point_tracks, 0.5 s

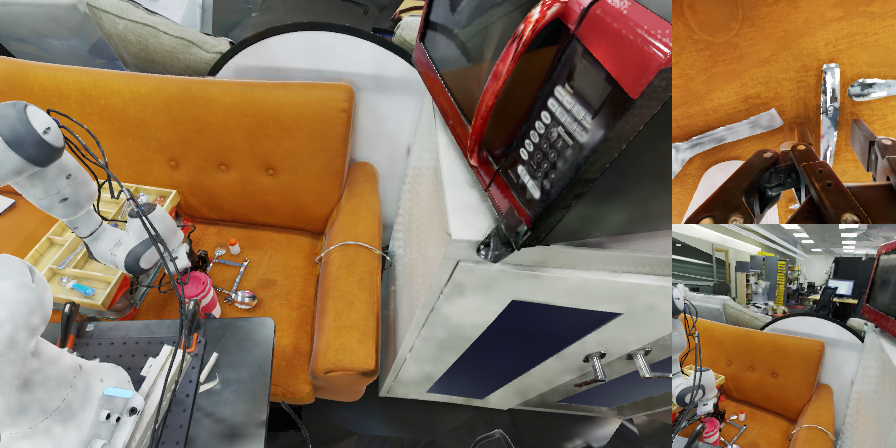R -427 188 1129, 17 65 74, 35 -74 57, 35. Camera 1092, 0 -61 -80
0: (184.9, 261.0, 1.040)
1: (198.2, 289.6, 1.114)
2: (207.9, 275.3, 1.145)

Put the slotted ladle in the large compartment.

0: (189.1, 264.3, 1.060)
1: (202.0, 291.9, 1.134)
2: (211.2, 277.7, 1.165)
